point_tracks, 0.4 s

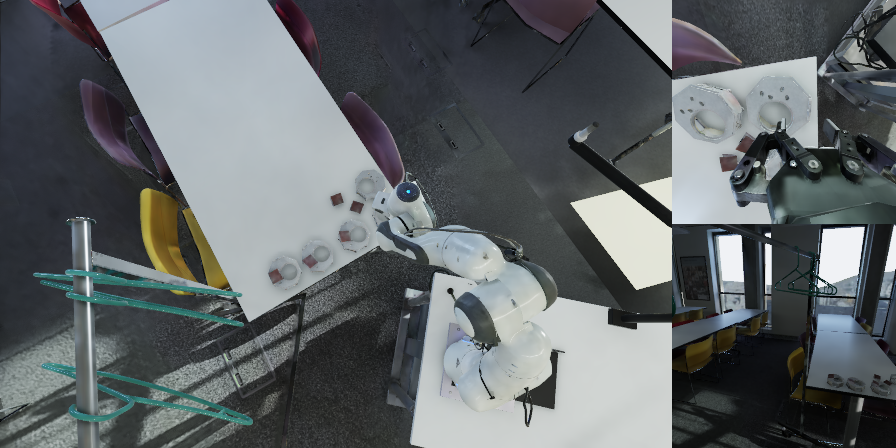R 210 -3 1425, 0 26 97, 38 89 -24, 65. Camera 1442, 0 -26 -97
0: (396.1, 214.3, 1.309)
1: (386.5, 213.4, 1.435)
2: (396.0, 233.4, 1.415)

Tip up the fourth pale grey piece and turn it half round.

0: (393.7, 216.2, 1.346)
1: (384.4, 215.1, 1.472)
2: (393.6, 234.8, 1.451)
